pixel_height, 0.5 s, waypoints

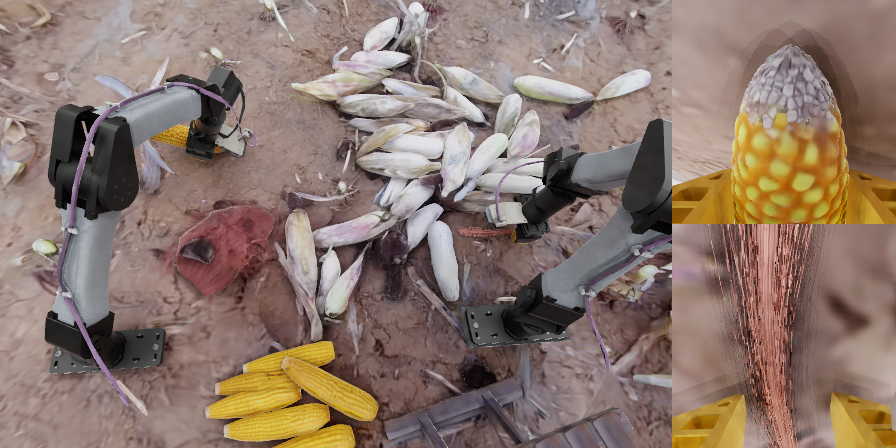R 471 782 349, -6 100 -1, -9 0 100, 40. L -309 723 547, -41 87 28, -14 24 -96, 48. Camera 991, 3 91 41, 100 -4 0

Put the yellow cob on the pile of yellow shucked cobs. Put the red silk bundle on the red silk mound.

R510231203499500500488 L203142268500500499457
